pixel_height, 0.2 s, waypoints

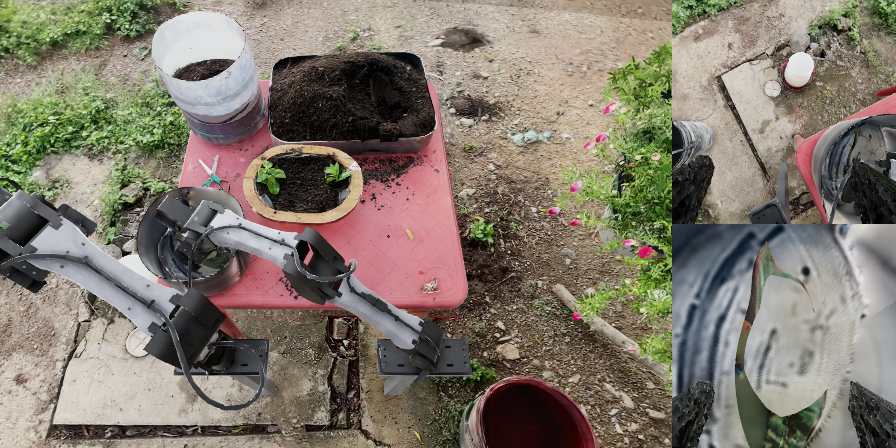R -340 922 428, -31 92 23, 58 -1 81, 91. L -502 650 293, -44 87 24, 48 0 88, 94. Camera 962, -1 88 47, 100 1 0

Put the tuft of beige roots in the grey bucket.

R203245055501500502501 L057252312500500500500
